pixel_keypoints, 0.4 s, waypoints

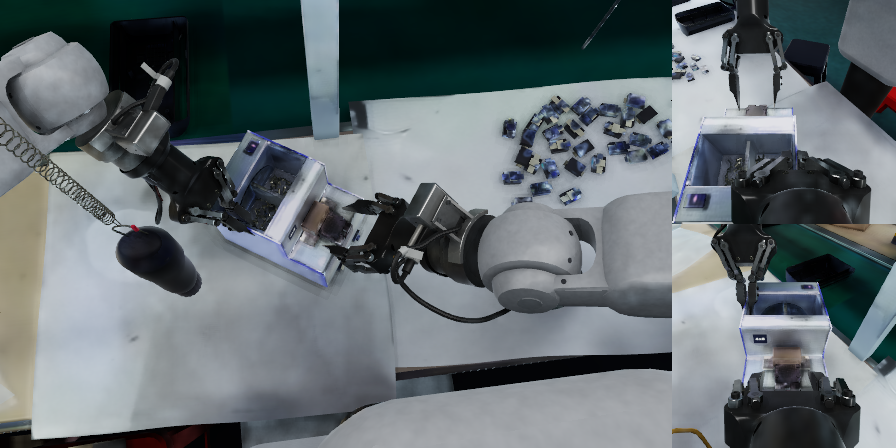R 3 5 797, -62 -9 78, 45 -85 26, 58. L -107 10 782, 59 51 63, -45 85 -26, 5. Camera 879, 0 -29 -96

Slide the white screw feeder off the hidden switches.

R560521516485544513512468514 L351437500416522501423502500
